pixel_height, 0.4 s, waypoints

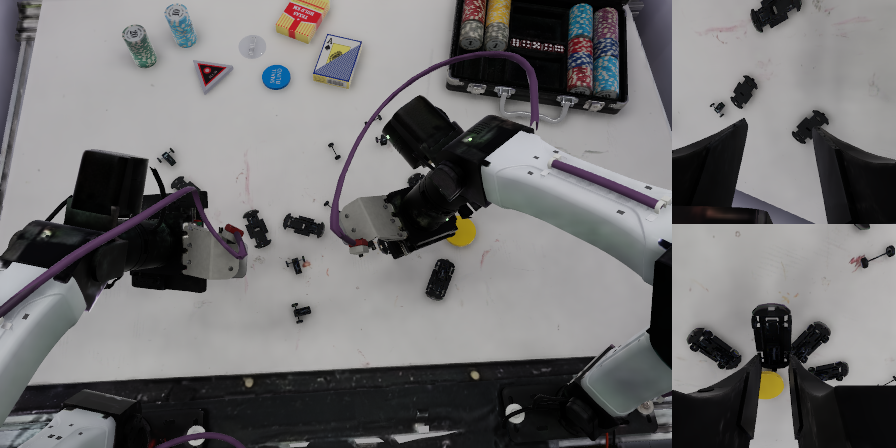R 108 739 284, -35 93 -8, -42 -8 90, 28. L -215 703 264, 36 86 37, -4 41 -91, 60. Camera 803, 0 93 37, 100 0 0

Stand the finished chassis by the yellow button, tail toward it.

R422243030504499484472 L155257039468552553500
